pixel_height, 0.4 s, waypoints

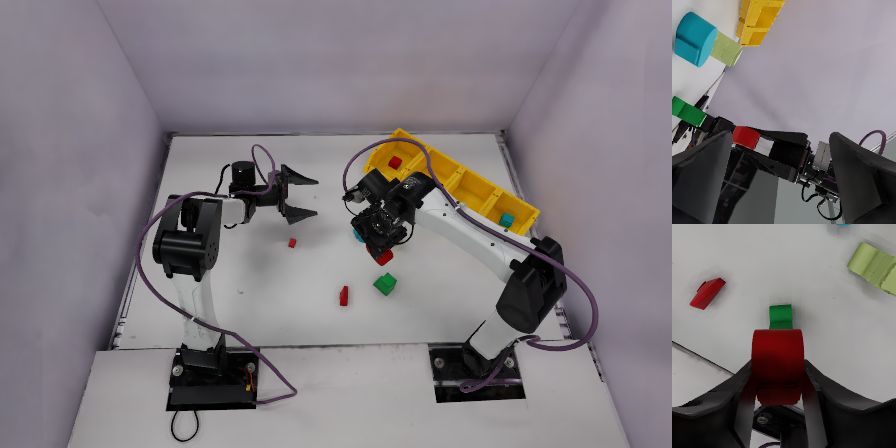R 112 778 398, -20 96 17, 76 4 65, 31. L -52 795 558, 96 19 22, 4 -83 56, 82. Camera 931, 1 86 51, 100 -1 0

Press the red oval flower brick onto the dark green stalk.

R390268119486491482469 L312198135501499500501
